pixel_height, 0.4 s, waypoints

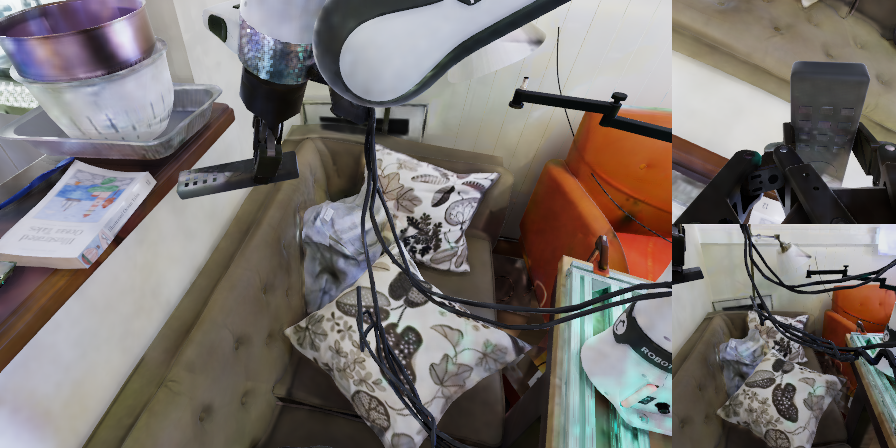R -109 308 456, -26 94 20, 13 24 -96, 46. Camera 989, 0 68 73, 100 0 0

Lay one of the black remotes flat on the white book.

R144149719488518513461
